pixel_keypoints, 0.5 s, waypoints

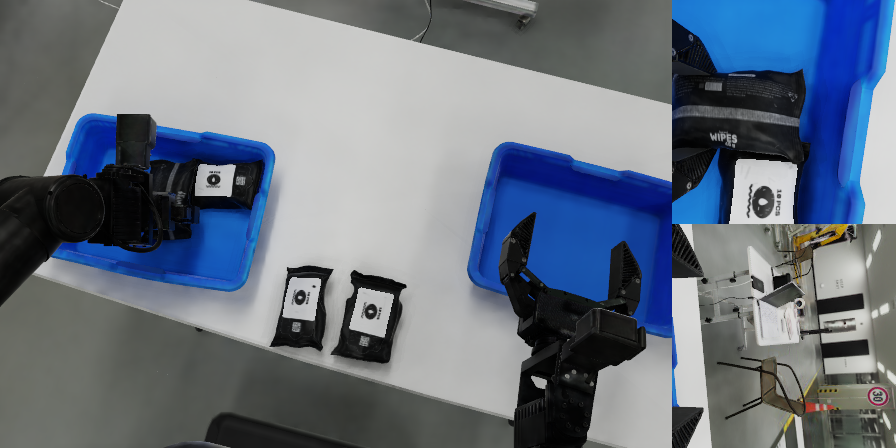R 281 -6 769, 27 -85 45, 95 31 0, 103. L -267 -14 1049, 0 4 100, 100 2 0, 60. Camera 1013, 0 -30 -95

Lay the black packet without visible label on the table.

L296456381343468393317469397
